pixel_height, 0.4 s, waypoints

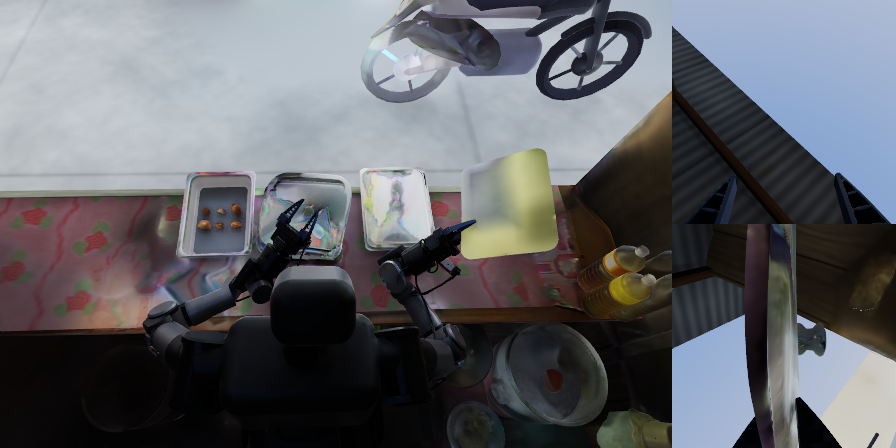R 421 967 536, 75 -59 31, 63 77 -8, 13. L -60 970 586, 57 -44 69, -70 16 69, 60. Camera 1292, 2 88 48, 100 -2 0

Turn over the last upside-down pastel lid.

R461208406510514453487 L306209340540498535501
